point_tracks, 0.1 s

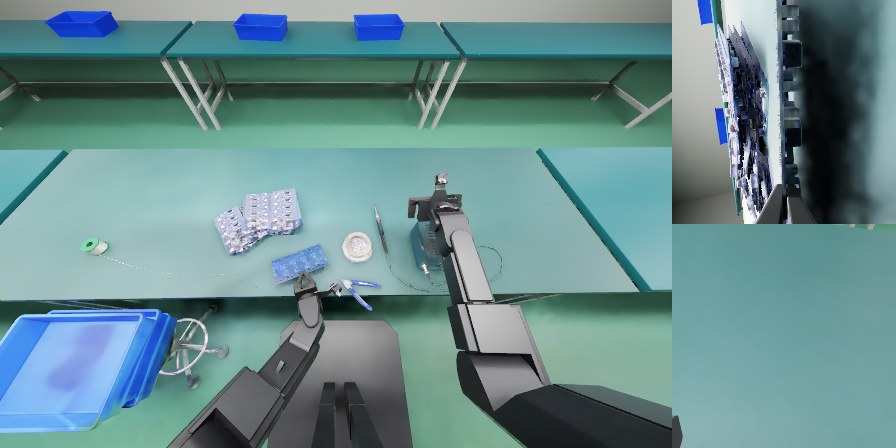R 297 -79 641, 10 -46 88, 99 -6 -14, 99. L -110 169 669, -28 -65 71, 8 72 69, 2. Base. Camera 702, 1 -50 -87
0: (441.4, 215.2, 0.535)
1: (408.5, 200.9, 0.649)
2: (447.2, 198.2, 0.633)
10: (310.1, 307.5, 0.584)
11: (304.1, 275.6, 0.677)
12: (302.8, 272.1, 0.662)
base: (0.000, 0.000, 0.000)

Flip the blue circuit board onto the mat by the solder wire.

0: (441.4, 215.2, 0.535)
1: (408.5, 200.9, 0.649)
2: (447.1, 198.2, 0.633)
10: (309.2, 308.5, 0.580)
11: (302.8, 274.5, 0.665)
12: (301.5, 271.6, 0.650)
